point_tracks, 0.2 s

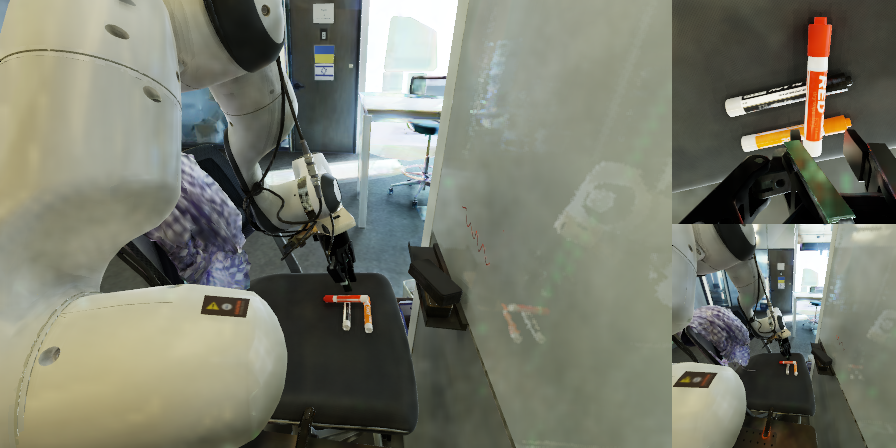R 36 153 867, 31 89 34, 32 -43 85, 34. Camera 583, 1 -89 -45
0: (335.5, 242.6, 0.827)
1: (346.7, 288.6, 0.844)
2: (352.6, 276.6, 0.890)

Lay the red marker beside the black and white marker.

0: (338.8, 250.3, 0.833)
1: (348.6, 295.8, 0.851)
2: (354.3, 283.7, 0.897)
